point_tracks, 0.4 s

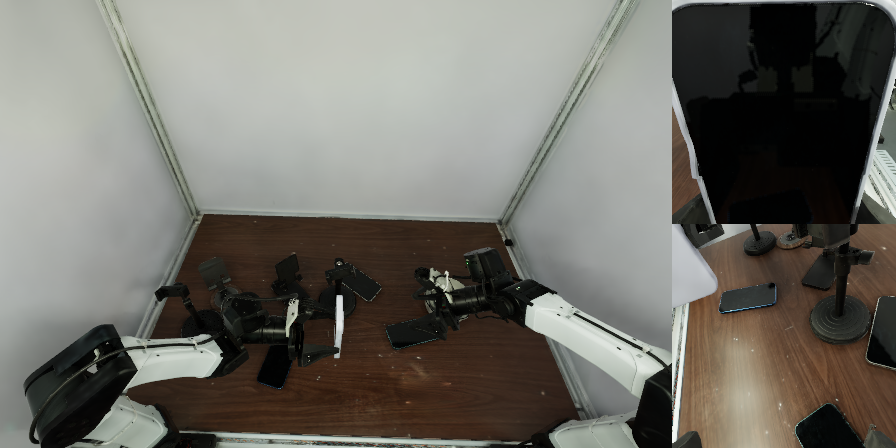R 187 202 766, -83 30 48, 27 -53 80, 89. L -6 227 692, 100 4 4, 0 71 -70, 75. Camera 876, 2 -69 -72
0: (468.4, 300.6, 0.709)
1: (414.2, 328.5, 0.723)
2: (417.8, 294.1, 0.810)
10: (276.1, 329.9, 0.688)
11: (333.1, 353.6, 0.659)
12: (333.4, 311.0, 0.725)

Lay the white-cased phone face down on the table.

0: (456.0, 310.5, 0.682)
1: (398.3, 335.4, 0.671)
2: (397.5, 293.8, 0.755)
10: (276.1, 329.9, 0.687)
11: (333.1, 349.3, 0.665)
12: (333.4, 314.8, 0.719)
